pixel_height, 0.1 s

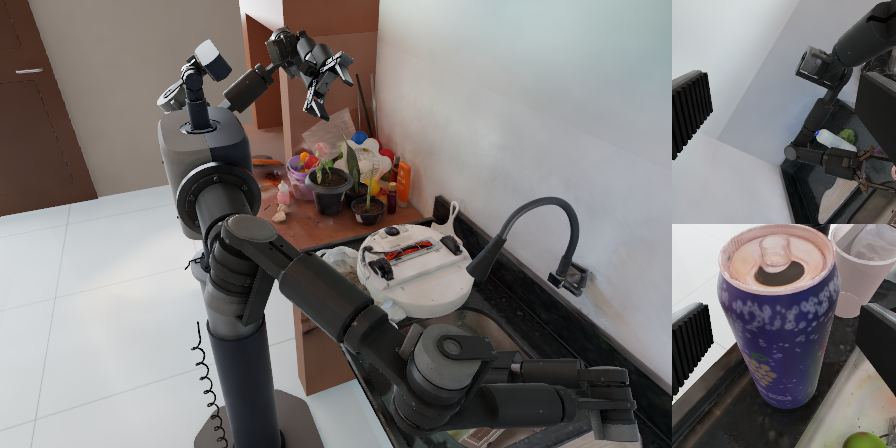R 183 761 573, -72 55 43, 52 1 86, 72. L 0 275 819, 24 11 -96, -56 83 -4, 72. Camera 902, 0 56 83, 100 0 0

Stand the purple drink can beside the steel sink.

R431371149501500500502 L338102624500500500502
